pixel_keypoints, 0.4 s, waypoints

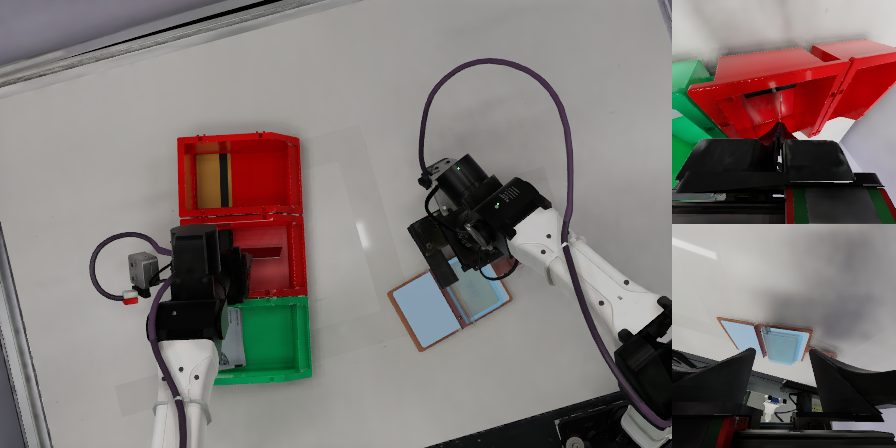R 195 57 1123, -15 20 97, 86 -46 22, 86. L -137 52 1094, -2 -26 97, -4 -97 -26, 0. Camera 1162, 0 -11 -99

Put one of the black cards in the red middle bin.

R657538500599583500659532500 L398595499405535497408572501
